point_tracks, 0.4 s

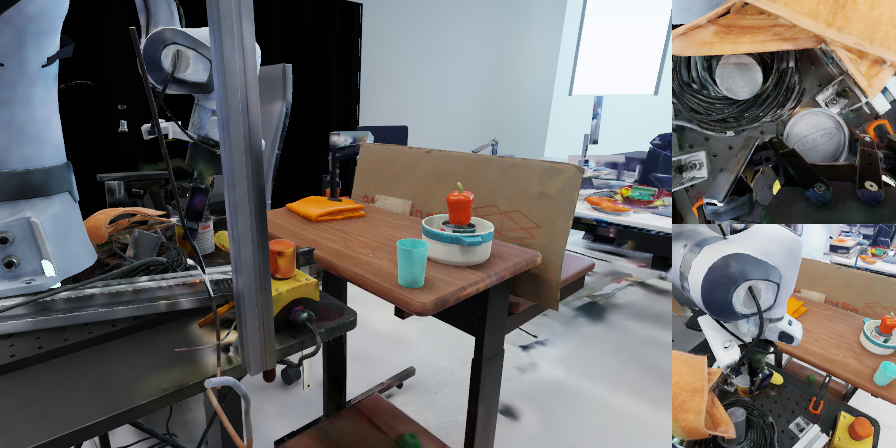R -258 13 749, -30 93 19, -22 -26 94, 66. Camera 268, 0 -96 -28
0: (207.5, 166.6, 0.726)
1: (188.4, 238.3, 0.709)
2: (193.3, 224.8, 0.789)

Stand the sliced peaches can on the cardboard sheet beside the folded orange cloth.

0: (211.6, 123.5, 0.721)
1: (198.3, 195.5, 0.701)
2: (193.2, 186.4, 0.776)
